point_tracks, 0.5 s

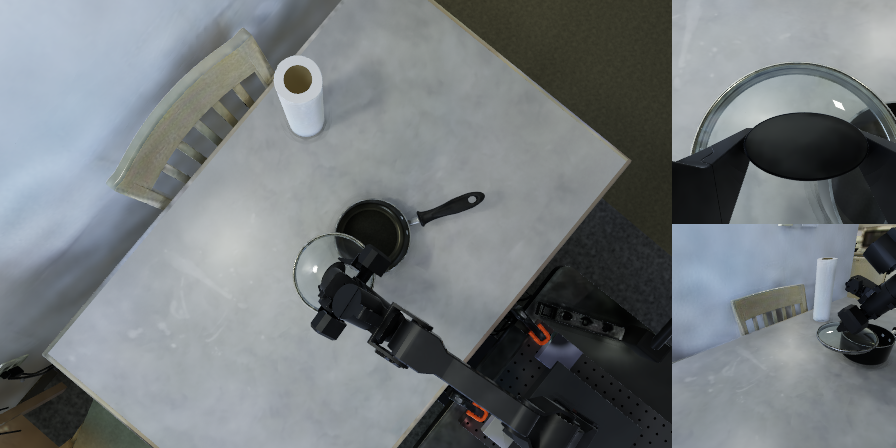R -7 103 906, -52 -35 78, 59 -81 3, 59. Camera 1054, 0 -3 -100
0: (366.9, 305.7, 0.812)
1: (320.7, 292.4, 0.905)
2: (344.1, 259.9, 0.907)

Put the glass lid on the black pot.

0: (414.6, 276.6, 0.816)
1: (371.7, 252.6, 0.909)
2: (385.0, 238.8, 0.910)
